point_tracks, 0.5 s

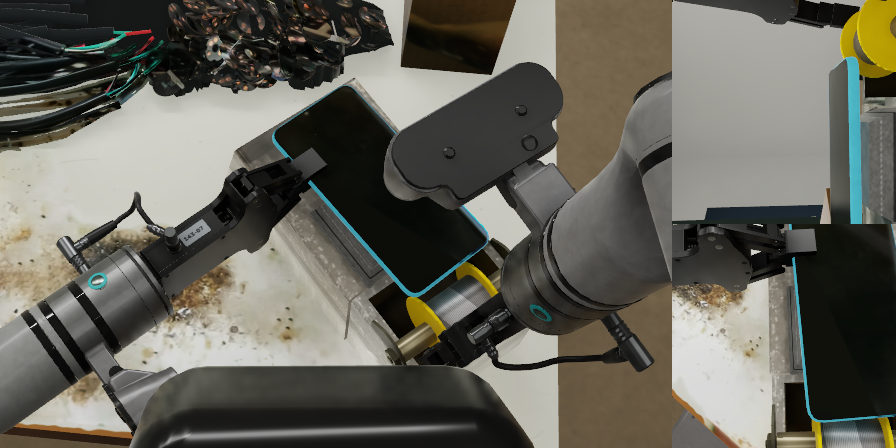R 98 71 669, -14 28 95, 82 -51 27, 64. L -21 -38 707, 78 -56 29, -5 41 91, 7. Camera 768, 4 -42 -91
0: (540.6, 290.8, 0.555)
1: (431.6, 363.8, 0.657)
2: (528.4, 296.6, 0.680)
10: (168.3, 266.3, 0.672)
11: (306.8, 179.3, 0.720)
12: (307.5, 161.6, 0.695)

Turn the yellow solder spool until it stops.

0: (540.7, 290.5, 0.555)
1: (431.5, 363.4, 0.657)
2: (528.4, 296.3, 0.680)
10: (142.5, 256.7, 0.650)
11: (287.2, 164.8, 0.693)
12: (287.2, 151.1, 0.675)
